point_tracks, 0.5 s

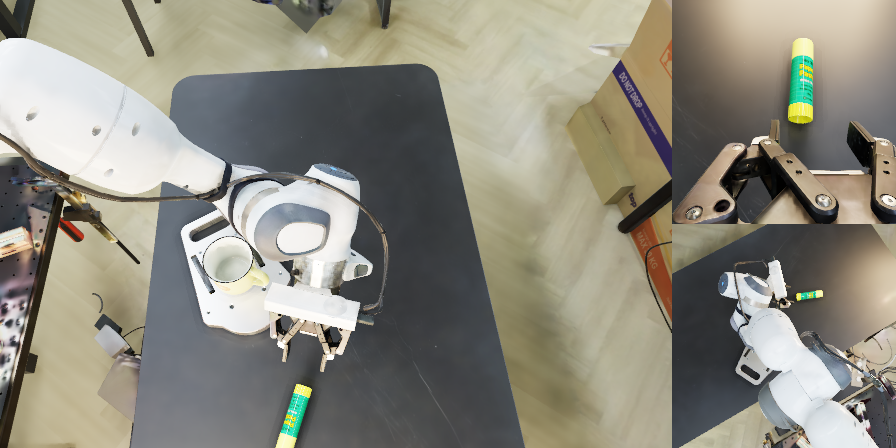R -54 238 810, -16 92 37, -97 -21 10, 60. Camera 907, 0 -46 -89
0: (314.6, 301.4, 0.766)
1: (327.0, 365.8, 0.805)
2: (282.8, 354.9, 0.814)

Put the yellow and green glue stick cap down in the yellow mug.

0: (317.9, 308.5, 0.785)
1: (328.6, 373.5, 0.819)
2: (285.1, 362.0, 0.827)
